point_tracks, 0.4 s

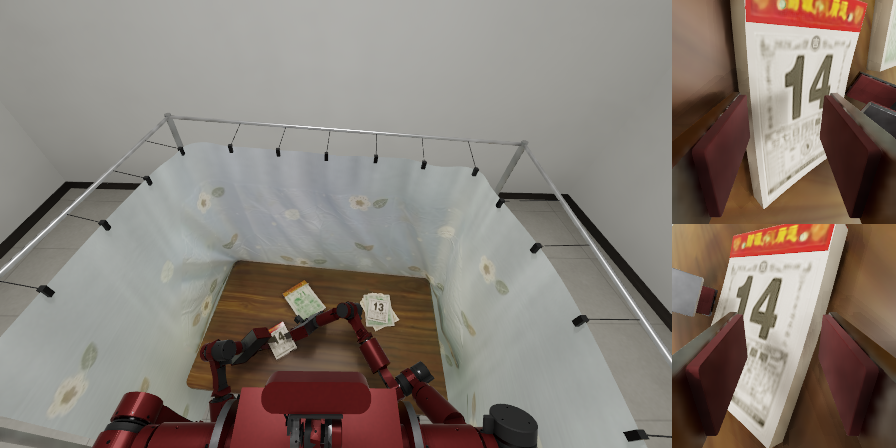R -192 462 1210, -77 47 44, 44 -11 89, 36. L -275 489 1176, 48 25 84, 67 -72 -18, 36. Camera 1236, 3 -69 -72
0: (311.4, 324.4, 1.158)
1: (286.7, 336.4, 1.185)
2: (294.4, 330.4, 1.235)
10: (247.3, 346.4, 1.075)
11: (273.4, 338.7, 1.171)
12: (264.8, 347.4, 1.181)

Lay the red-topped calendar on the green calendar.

0: (310.9, 325.0, 1.159)
1: (286.3, 336.9, 1.187)
2: (293.9, 331.0, 1.236)
10: (248.0, 346.4, 1.078)
11: (274.0, 338.8, 1.174)
12: (265.5, 347.4, 1.184)
